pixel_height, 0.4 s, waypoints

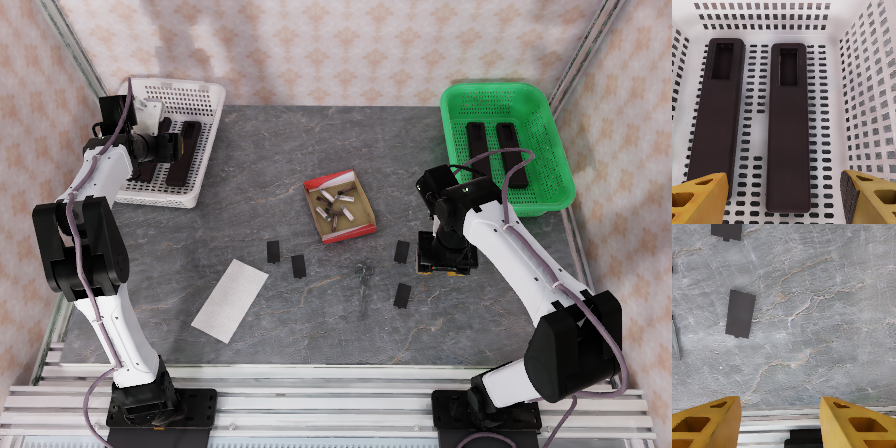R 198 839 369, 0 100 -1, 100 0 -6, 36. L -388 852 686, 4 74 67, 100 1 -7, 57. Camera 981, 0 87 49, 100 0 0

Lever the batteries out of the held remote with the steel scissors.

R443273149500500499499 L158139162499501500499
